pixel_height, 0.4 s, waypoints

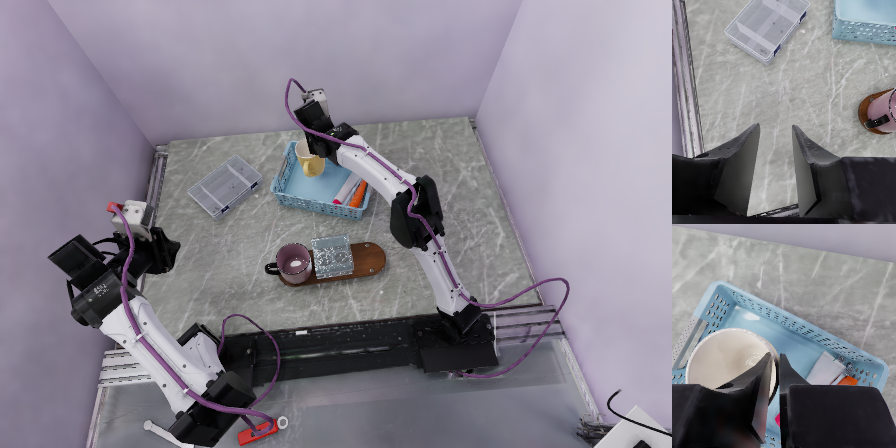R -57 764 681, -12 60 79, 97 -8 21, 9. L -380 680 320, 13 48 87, 99 -2 -14, 34. Camera 940, -1 88 47, 100 2 0

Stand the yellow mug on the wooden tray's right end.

R326147225497477493491 L168243260500500500501
